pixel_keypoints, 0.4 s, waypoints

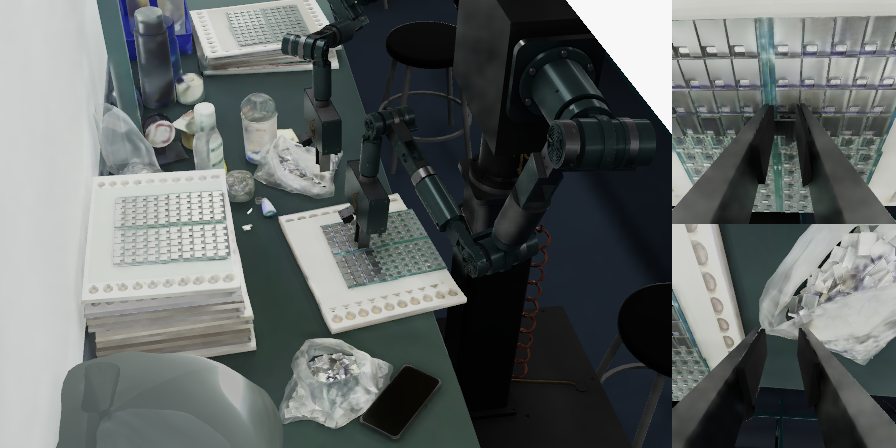R -30 -140 2159, 0 78 62, -28 -60 75, 24. L 55 32 2023, -6 80 60, -28 -59 75, 16. Camera 1306, 0 -79 -61

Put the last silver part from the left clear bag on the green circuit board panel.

R487341500 L530456502523518501527530503
